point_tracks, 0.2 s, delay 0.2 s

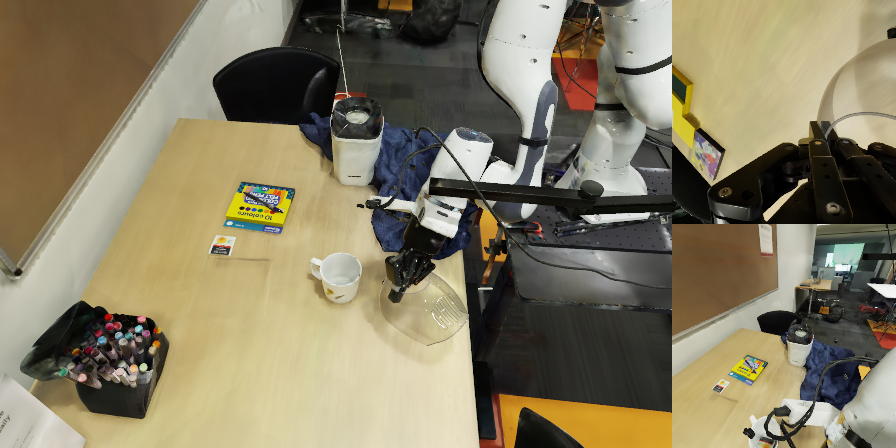R 118 142 977, -38 88 30, 74 9 67, 5. Camera 975, 0 -68 -74
0: (421.3, 243.3, 0.941)
1: (391.3, 295.5, 0.969)
2: (399.6, 295.3, 0.985)

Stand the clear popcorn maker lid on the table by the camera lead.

0: (415.4, 272.7, 0.956)
1: (388.4, 325.6, 0.977)
2: (394.3, 324.9, 0.992)
